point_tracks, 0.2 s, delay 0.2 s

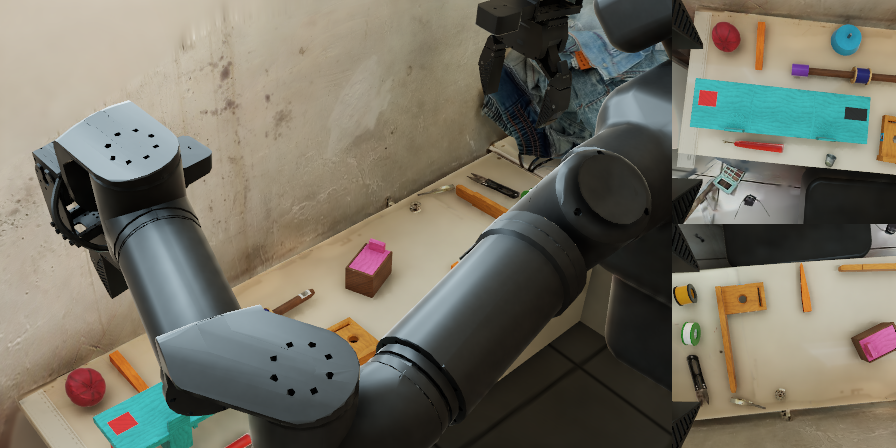R 277 -165 1331, -9 79 61, -58 -54 61, 108. L -207 116 964, 1 73 68, 72 47 -52, 108. Camera 904, 0 -79 -61
0: (530.7, 48.0, 1.258)
1: (543.3, 137.8, 1.292)
2: (485.3, 100.0, 1.371)
10: (134.7, 251.2, 0.883)
11: (188.3, 357.9, 0.931)
12: (119.7, 298.0, 0.997)

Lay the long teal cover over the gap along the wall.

0: (530.9, 47.9, 1.258)
1: (543.3, 137.7, 1.292)
2: (485.4, 99.9, 1.371)
10: (161.1, 265.9, 0.933)
11: (206.8, 371.2, 0.973)
12: (144.0, 312.5, 1.045)
